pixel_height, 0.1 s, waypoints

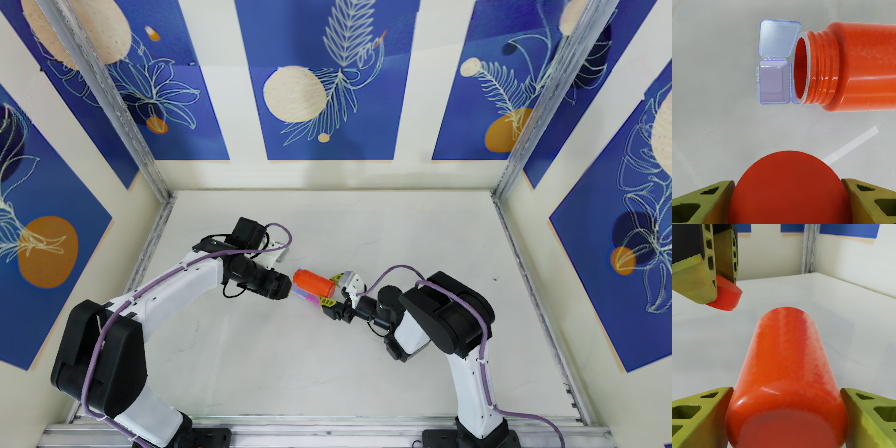R -32 777 410, -87 8 48, 48 -3 87, 52. L -159 753 405, 34 92 21, 86 -22 -45, 50. Camera 860, -1 78 63, 100 1 0

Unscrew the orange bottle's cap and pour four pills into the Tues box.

R327289084500499501490 L274286105501497502490
